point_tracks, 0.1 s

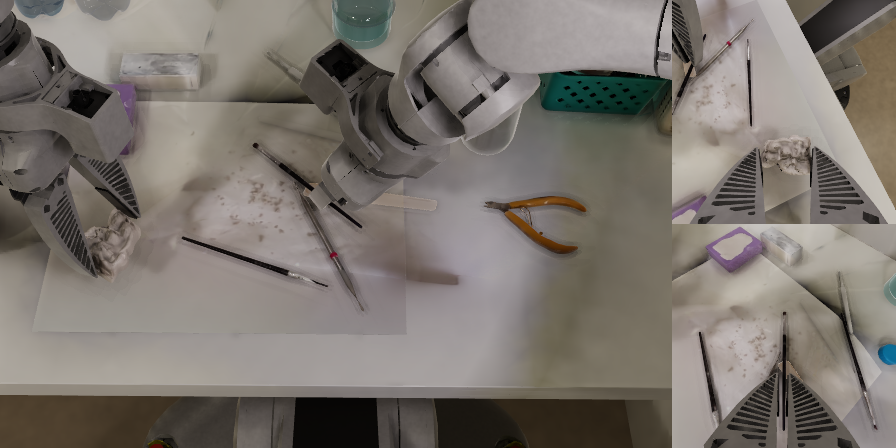R -10 -32 940, -31 24 92, 70 -59 40, 10. L -226 11 864, 18 63 75, -42 74 -52, 67. Camera 792, 0 -55 -84
0: (365.0, 159.1, 0.829)
1: (316.5, 202.4, 0.934)
2: (336.6, 186.0, 0.946)
10: (54.1, 150.9, 0.774)
11: (81.0, 269.8, 0.841)
12: (129.9, 203.3, 0.887)

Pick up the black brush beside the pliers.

0: (366.4, 162.9, 0.834)
1: (318.5, 205.9, 0.939)
2: (338.5, 189.3, 0.951)
10: (54.0, 150.8, 0.774)
11: (84.3, 265.3, 0.844)
12: (126.9, 207.3, 0.884)
